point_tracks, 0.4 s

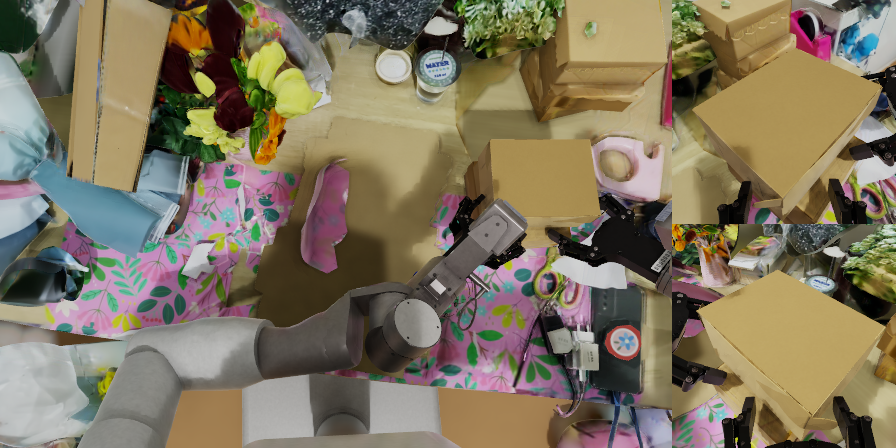R 340 -9 829, -63 -49 60, 70 -70 17, 70. L 232 -5 829, 63 -49 60, 71 69 -17, 70. Camera 973, 0 -24 -97
0: (654.4, 261.9, 0.756)
1: (553.5, 239.8, 0.821)
2: (593.2, 196.1, 0.837)
10: (455.6, 265.4, 0.757)
11: (521.8, 242.0, 0.821)
12: (474.6, 199.0, 0.836)

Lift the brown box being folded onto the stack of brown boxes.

0: (675.7, 272.7, 0.741)
1: (571.4, 248.9, 0.806)
2: (611.8, 204.3, 0.821)
10: (443.8, 274.1, 0.741)
11: (512.8, 250.6, 0.805)
12: (465.1, 205.6, 0.820)
